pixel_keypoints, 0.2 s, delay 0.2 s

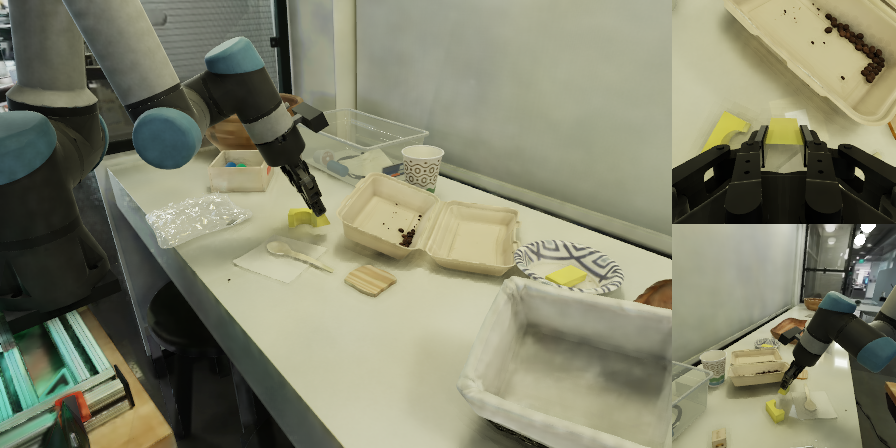R -41 -39 830, 40 73 56, 41 40 -82, 27. Camera 417, -3 -89 -45

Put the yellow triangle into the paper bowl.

R440369480467447476475457488
